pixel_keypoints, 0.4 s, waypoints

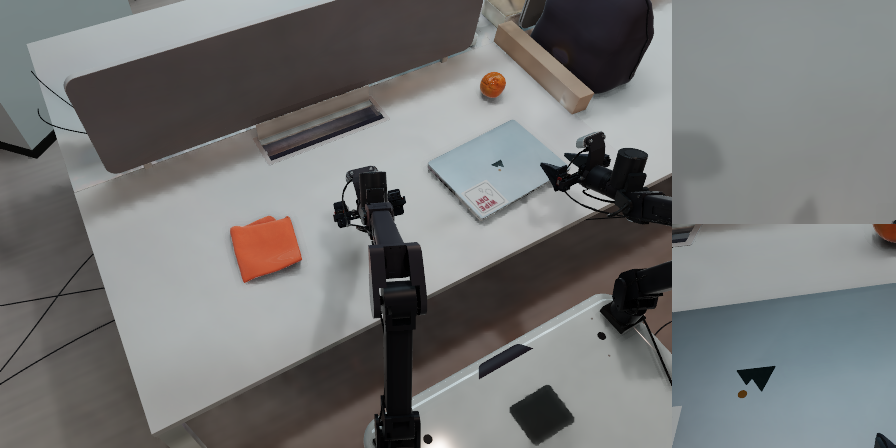R 543 -153 1301, -53 -44 73, 85 -33 42, 88. L 75 -43 1311, -5 -12 99, 98 -22 2, 88. Camera 1115, 1 -58 -82

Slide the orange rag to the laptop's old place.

R744361591691373592714359596 L473501473492493478449505473
